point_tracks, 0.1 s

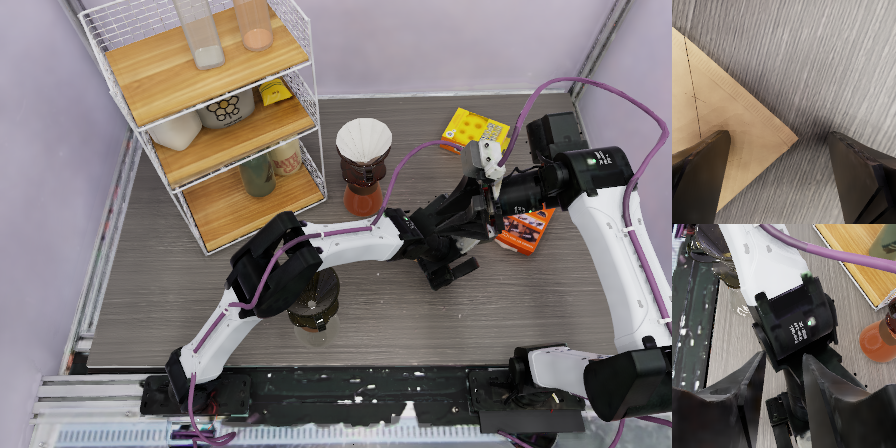R 163 -7 755, -92 17 34, 0 -89 46, 30. L 221 83 1026, 59 22 78, 31 83 -47, 72. Camera 958, -4 -50 -87
0: (523.5, 205.0, 0.714)
1: (443.2, 234.3, 0.743)
2: (440.0, 205.5, 0.766)
10: (414.6, 253.8, 0.932)
11: (450.1, 283.1, 1.004)
12: (432.3, 244.9, 1.047)

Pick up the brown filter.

0: (523.5, 205.0, 0.714)
1: (443.2, 234.3, 0.743)
2: (439.9, 205.4, 0.766)
10: (409.4, 270.6, 0.922)
11: (444.9, 301.1, 0.992)
12: (425.8, 263.0, 1.039)
